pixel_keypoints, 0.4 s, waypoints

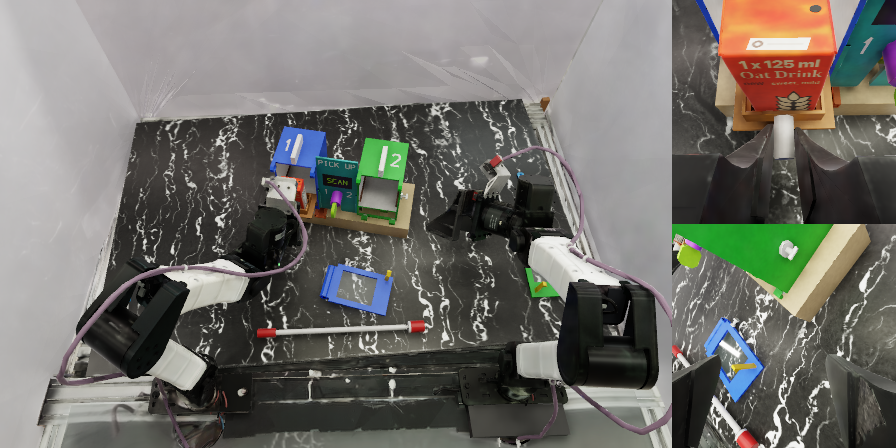R 229 -4 970, -69 -27 67, 71 -8 70, 89. L -99 -19 1018, 19 -61 77, 98 16 -12, 15. Camera 967, -3 -51 -86

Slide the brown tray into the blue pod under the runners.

R661521500592500498622494502 L444524516463473515454471513
